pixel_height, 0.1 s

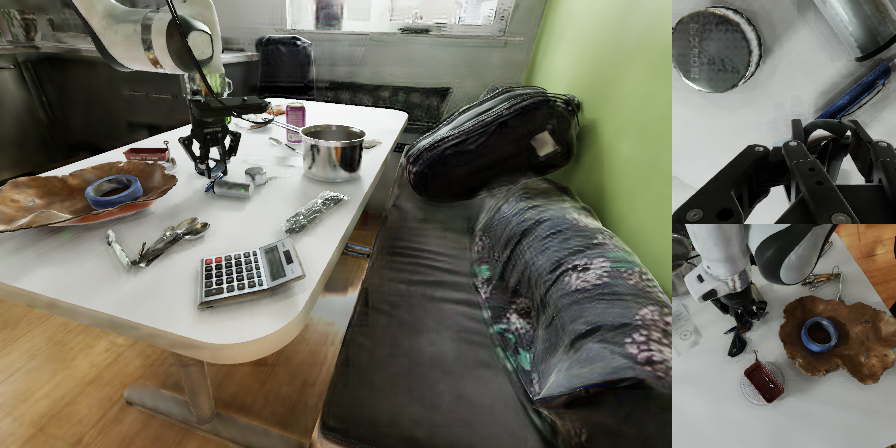R -272 295 732, 0 100 -1, -75 -1 -67, 37. Camera 319, 2 50 86, 100 -4 0

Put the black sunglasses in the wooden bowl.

R216172026500500500463
